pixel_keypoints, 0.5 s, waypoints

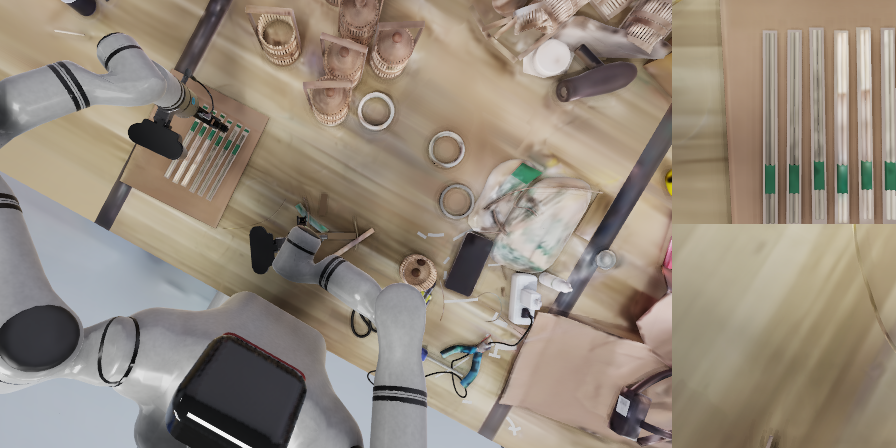R -88 20 947, -7 -7 99, -3 -100 -8, 36. L -291 -239 828, 0 -6 100, -87 -50 -3, 65. Camera 961, 0 6 -100

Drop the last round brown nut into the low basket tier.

R466519501467519500468503502 L353325500357331500392361500
